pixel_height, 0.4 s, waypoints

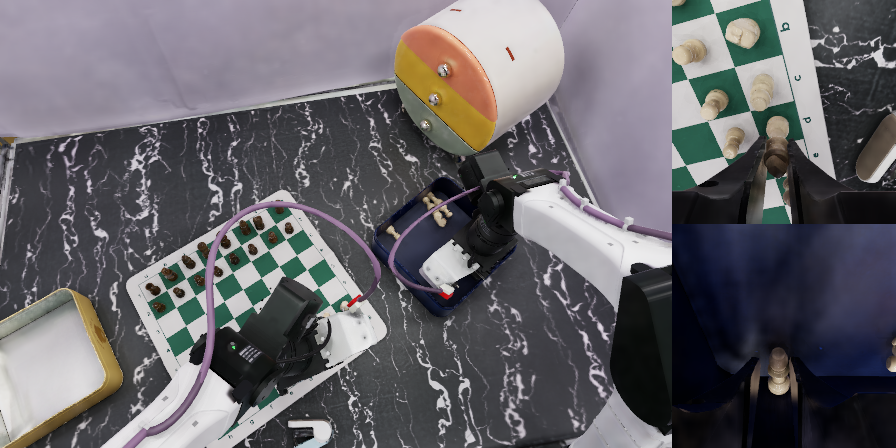R 263 737 276, 0 100 -1, -66 0 75, 23. L -48 708 77, 41 90 14, 36 -2 -93, 15. Camera 754, 0 92 40, 100 0 0

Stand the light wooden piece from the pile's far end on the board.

R481246017500500500501 L304362044500501501485
